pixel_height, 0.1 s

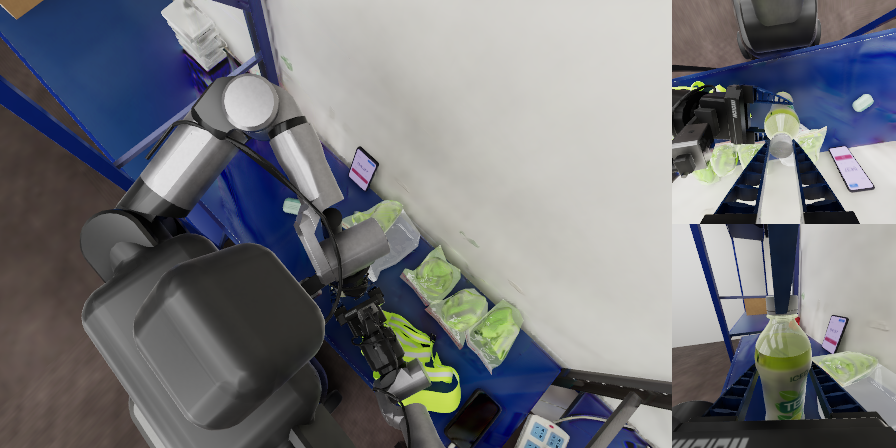R 19 972 145, -47 3 88, 88 0 47, 66. L 23 883 139, 0 100 0, -54 0 84, 29. Camera 1104, 0 96 28, 100 0 0

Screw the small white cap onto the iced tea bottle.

R344277131500500500497 L346274221500552500471
